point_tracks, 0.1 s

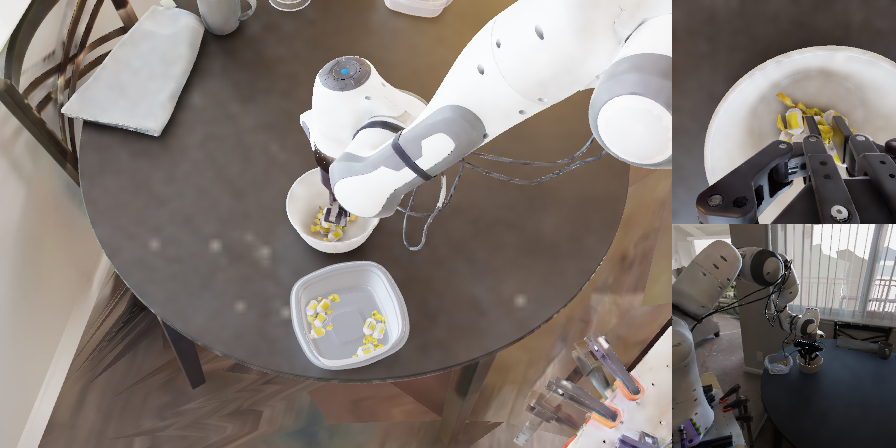R 12 -14 1221, 1 54 84, -28 81 -51, 16. Camera 1082, 0 -53 -85
0: (343.2, 173.7, 1.119)
1: (346.1, 207.2, 1.230)
2: (340.3, 224.2, 1.211)

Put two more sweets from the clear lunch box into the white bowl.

0: (339.8, 174.4, 1.122)
1: (341.4, 211.6, 1.228)
2: (338.1, 221.0, 1.218)
